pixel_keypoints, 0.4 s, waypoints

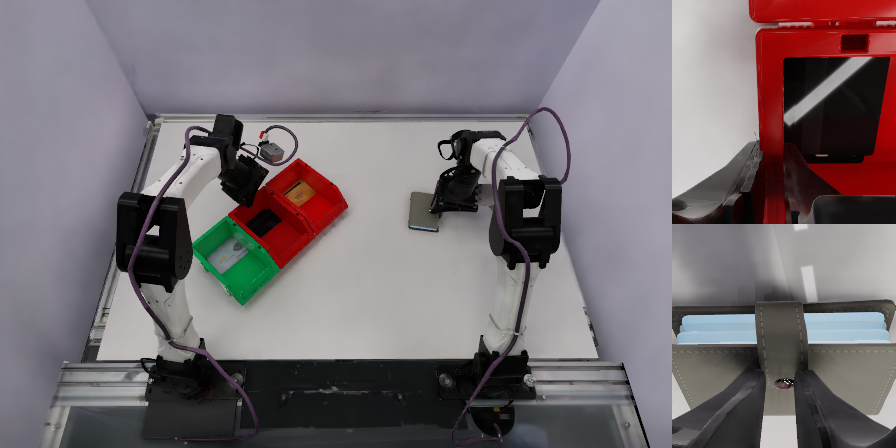R 258 -43 1083, -2 52 86, -19 84 -51, 13. L -216 -58 1046, 27 23 94, 73 58 -35, 10. Camera 948, 0 -51 -86

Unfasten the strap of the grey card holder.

R611438507600473504599485508 L379433506406463506401455504
